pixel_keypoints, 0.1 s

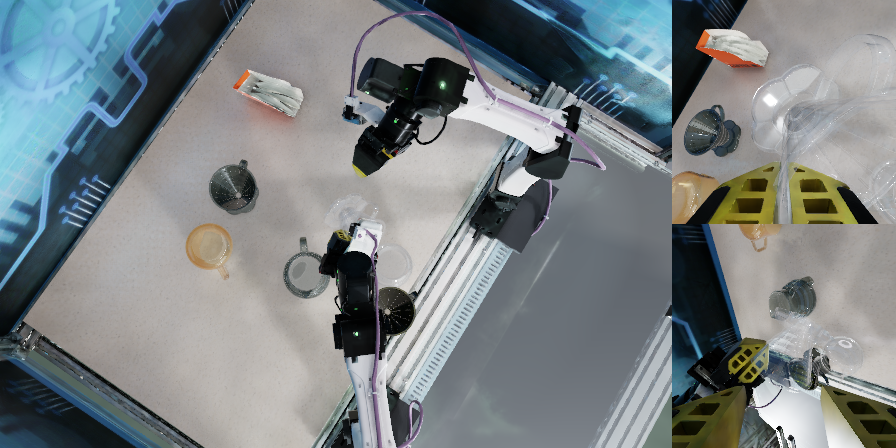R 61 -104 1118, -44 64 63, 51 -40 76, 47. L 12 24 1174, -14 -67 73, 92 18 34, 4. Camera 1394, 1 -15 -99

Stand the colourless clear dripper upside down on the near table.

R564353505526441492547429496 L509600482504516463495512462
